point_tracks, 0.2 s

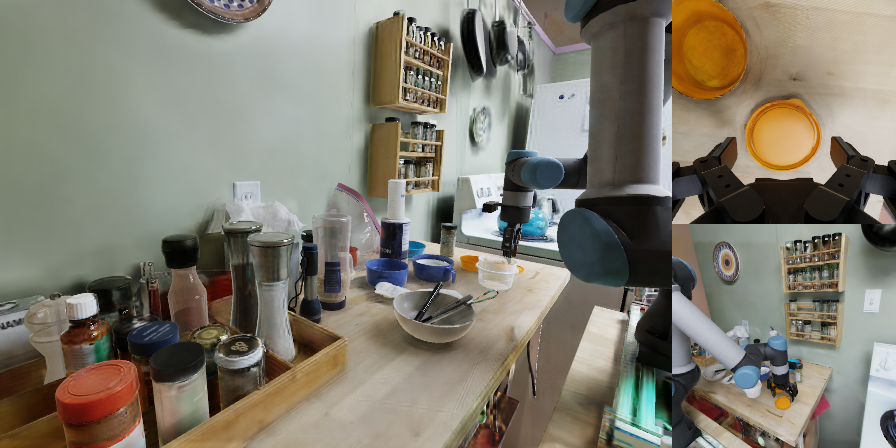R 503 98 941, -1 98 19, 61 -15 78, 85. Camera 304, 1 -98 -19
0: (514.5, 217.0, 0.917)
1: (506.0, 262.0, 0.900)
2: (512.8, 253.8, 0.982)

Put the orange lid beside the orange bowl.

0: (513.9, 223.2, 0.920)
1: (505.4, 268.2, 0.902)
2: (512.2, 259.5, 0.984)
